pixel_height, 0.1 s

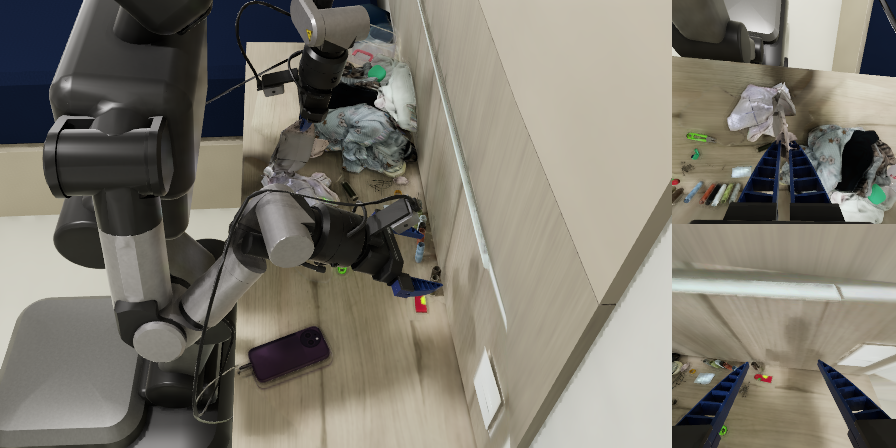R 151 888 657, 82 54 18, 21 1 -98, 102. L -72 964 1086, -26 96 8, -16 -13 98, 10. Camera 1149, 0 77 64, 100 0 0

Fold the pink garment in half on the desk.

L305131180507501500490
